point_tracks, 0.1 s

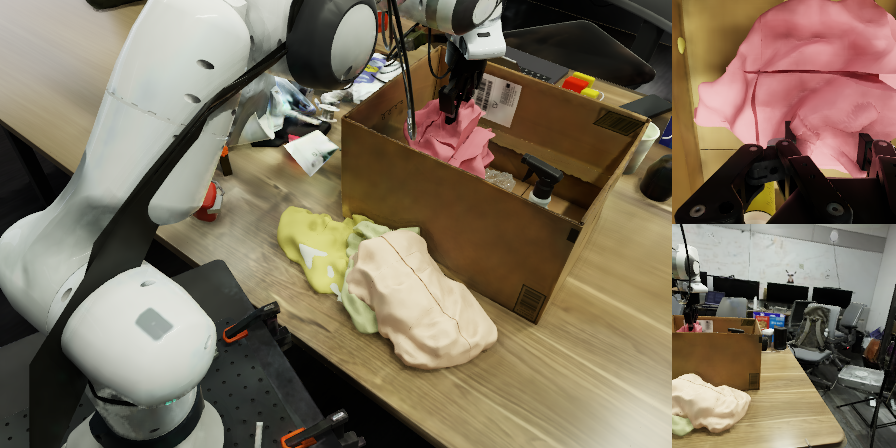R 238 -216 1065, 3 66 75, 61 -61 51, 46. Camera 845, 0 -70 -71
0: (466.3, 59.6, 0.975)
1: (448.9, 122.4, 1.048)
2: (465.6, 105.4, 1.081)

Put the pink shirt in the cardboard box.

0: (460.2, 80.2, 1.006)
1: (449.2, 135.3, 1.088)
2: (456.1, 128.4, 1.101)
